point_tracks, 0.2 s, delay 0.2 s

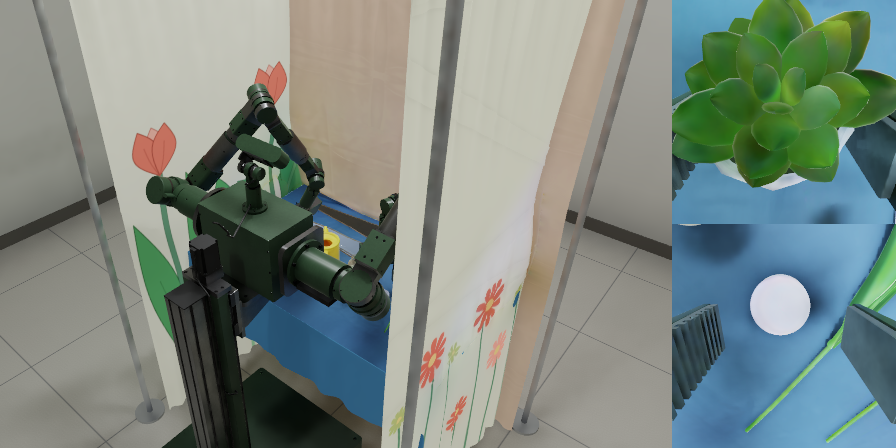R 152 181 1893, 1 82 57, 97 -15 20, 63. L -164 25 2126, -36 56 75, 64 -44 63, 63. Camera 1289, 0 -83 -56
0: (384.9, 250.8, 1.824)
1: (371.0, 282.7, 1.884)
2: (395.6, 278.3, 1.901)
10: (301.0, 211.9, 2.036)
11: (298.3, 225.9, 2.152)
12: (282.3, 236.1, 2.100)

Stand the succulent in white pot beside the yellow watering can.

0: (384.9, 250.8, 1.824)
1: (371.1, 282.7, 1.885)
2: (395.6, 278.4, 1.901)
10: (301.2, 218.1, 2.052)
11: (297.0, 232.8, 2.162)
12: (284.4, 240.8, 2.121)
